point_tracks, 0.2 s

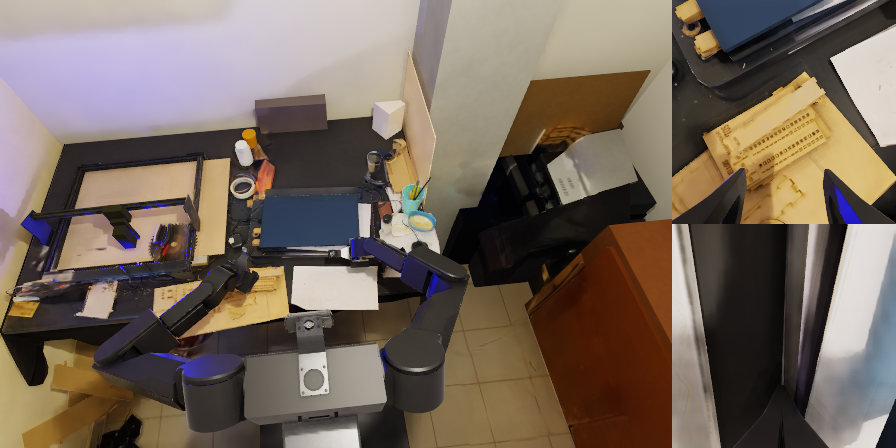R 81 115 1475, 2 20 98, -4 -98 20, 0. L -278 165 1317, 28 5 96, 87 40 -27, 49. Camera 1335, -3 -52 -85
0: (359.4, 251.2, 1.357)
1: (358.4, 258.5, 1.473)
2: (358.1, 253.0, 1.477)
10: (230.9, 277.7, 1.202)
11: (259.1, 279.5, 1.308)
12: (241.8, 270.2, 1.327)

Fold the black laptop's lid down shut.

0: (359.4, 254.6, 1.351)
1: (358.5, 261.6, 1.466)
2: (358.2, 256.1, 1.470)
10: (230.8, 277.8, 1.202)
11: (259.2, 279.5, 1.308)
12: (241.6, 270.0, 1.327)
